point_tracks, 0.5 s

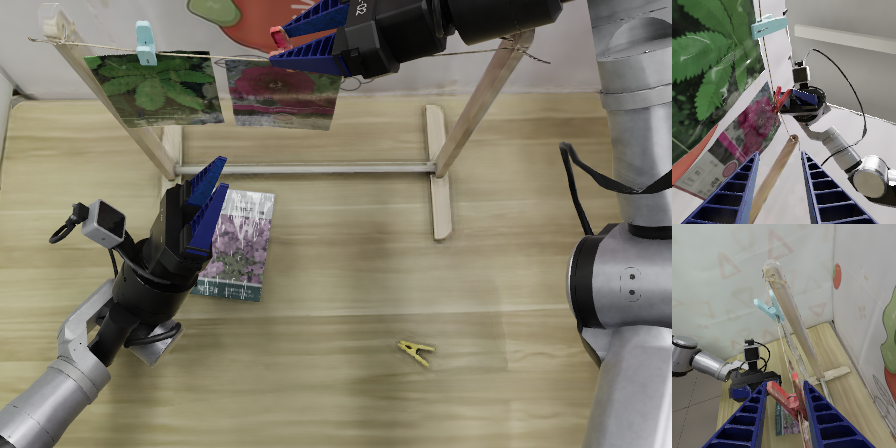R -48 -162 555, -91 11 39, 13 -84 53, 34. L -126 -52 664, 48 -65 -59, 17 73 -67, 41. Camera 954, 0 -21 -98
0: (410.7, 12.0, 0.508)
1: (277.4, 65.7, 0.541)
2: (288.0, 24.6, 0.570)
10: (182.1, 246.2, 0.735)
11: (220.0, 195.8, 0.643)
12: (217.8, 157.6, 0.684)

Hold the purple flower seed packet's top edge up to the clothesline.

0: (410.7, 10.0, 0.506)
1: (276.3, 63.8, 0.538)
2: (287.5, 21.1, 0.568)
10: (180.8, 246.4, 0.736)
11: (218.7, 195.6, 0.645)
12: (216.3, 157.4, 0.687)
